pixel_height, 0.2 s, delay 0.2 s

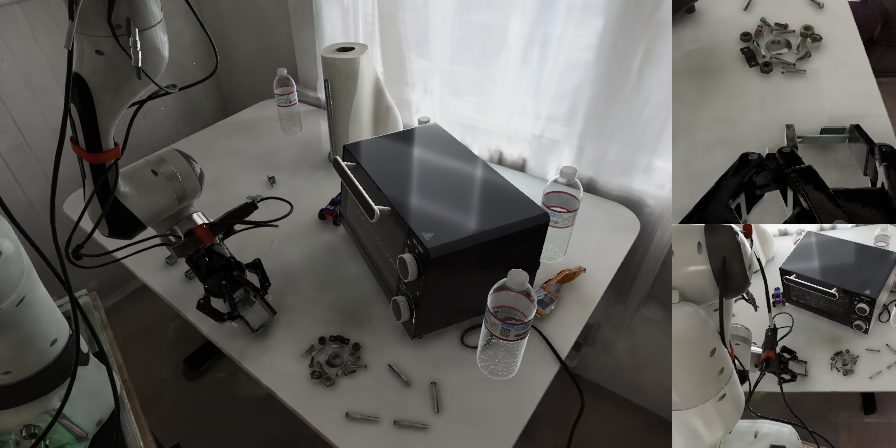R -186 620 525, 61 57 -55, -67 1 -74, 45. Camera 647, -5 62 78, 100 9 0

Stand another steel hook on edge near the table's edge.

R266320018499500501460
